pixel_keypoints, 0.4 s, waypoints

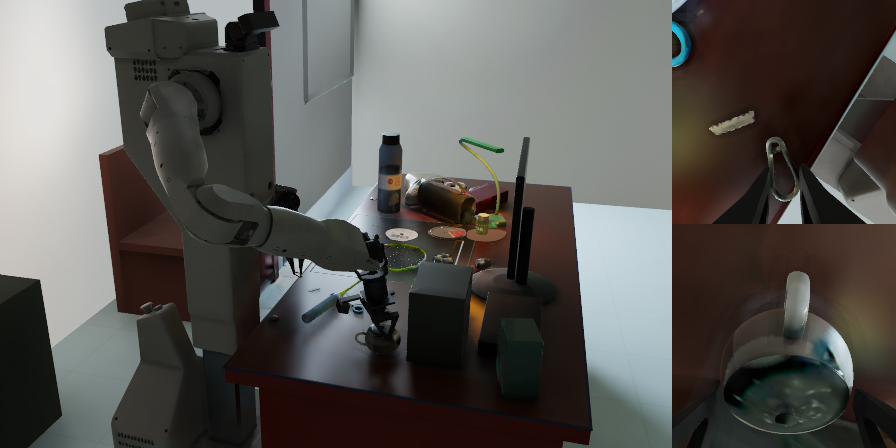R 118 262 1731, 18 92 35, -19 -31 93, 85. L -118 143 2079, 12 99 2, -97 12 -20, 18. Camera 905, 0 -94 -34

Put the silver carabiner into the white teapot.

R539590500551665505541641497 L457512500457571500467568500
